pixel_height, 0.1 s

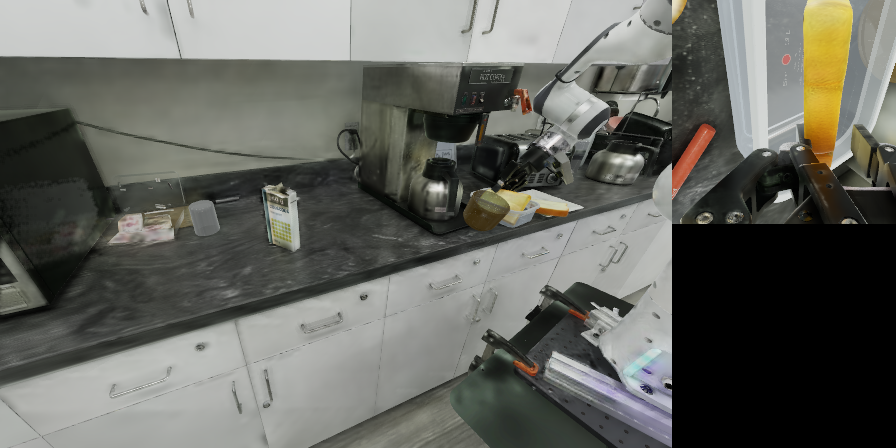R 541 343 842, -66 75 -5, -67 -62 -40, 37. Camera 619, 0 48 88, 100 1 0

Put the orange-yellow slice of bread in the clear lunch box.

R498191279501500500499
